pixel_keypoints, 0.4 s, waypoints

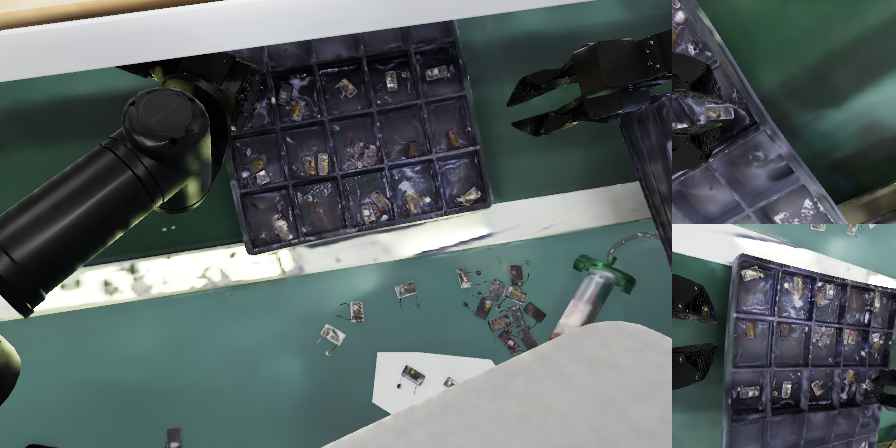R 241 -148 805, -52 13 84, -25 -97 -1, 20. L -128 -175 871, 2 -11 99, 37 -92 -11, 21. Camera 861, 0 -34 -94

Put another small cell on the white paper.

R760291500684354500676315500 L396299471417296476407333475
